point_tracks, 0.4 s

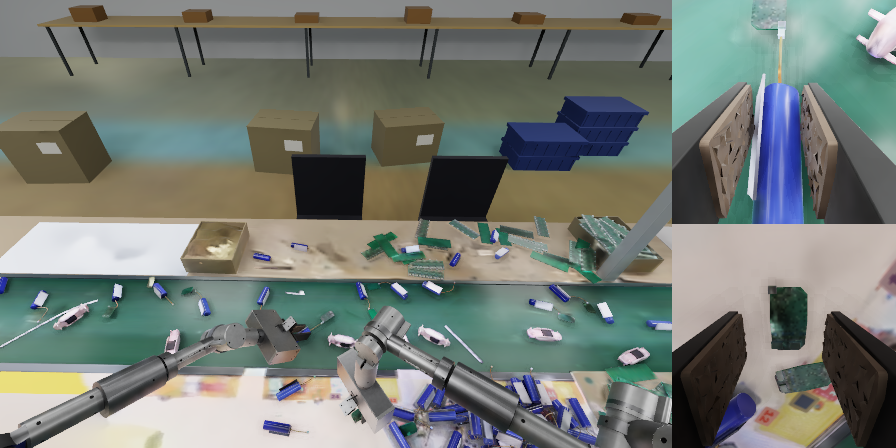R 60 449 776, 0 75 66, -52 -56 64, 37. L -98 322 953, 62 19 76, 58 54 -61, 22. Base. Camera 890, 0 -76 -66
0: (363.5, 388.9, 0.697)
1: (367.7, 420.5, 0.758)
2: (354.2, 398.5, 0.795)
10: (272.0, 335.0, 0.862)
11: (306.8, 337.5, 0.940)
12: (299.5, 327.0, 0.966)
base: (0.000, 0.000, 0.000)

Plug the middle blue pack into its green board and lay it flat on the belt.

0: (363.6, 389.1, 0.697)
1: (367.8, 420.7, 0.758)
2: (354.3, 398.6, 0.795)
10: (272.0, 335.0, 0.861)
11: (308.6, 340.2, 0.934)
12: (297.7, 324.5, 0.972)
